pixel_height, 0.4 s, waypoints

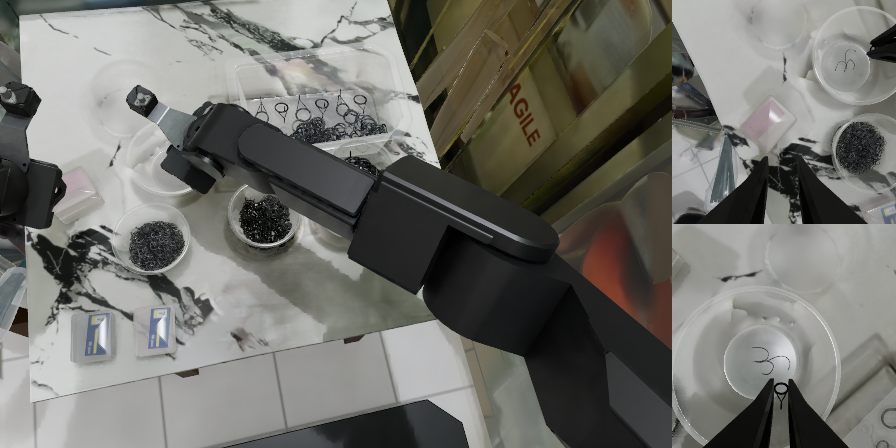R -135 672 350, -38 86 33, 48 -12 87, 11. L -279 600 260, 9 91 41, 97 0 -22, 22. Camera 718, 10 93 35, 99 -10 0

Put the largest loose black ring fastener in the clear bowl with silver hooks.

R182154047501499500494 L049188118500500500499
